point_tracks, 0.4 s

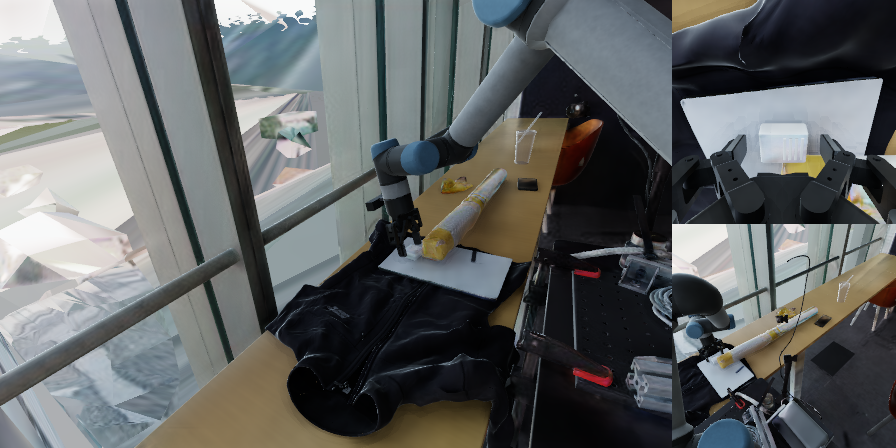R 210 66 930, 29 93 23, 65 -37 67, 76. Camera 510, -9 -90 -42
0: (399.9, 207.4, 0.903)
1: (401.6, 254.6, 0.898)
2: (418.5, 240.5, 0.962)

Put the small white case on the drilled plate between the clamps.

0: (400.2, 208.2, 0.902)
1: (406.1, 252.1, 0.912)
2: (415.4, 244.1, 0.948)
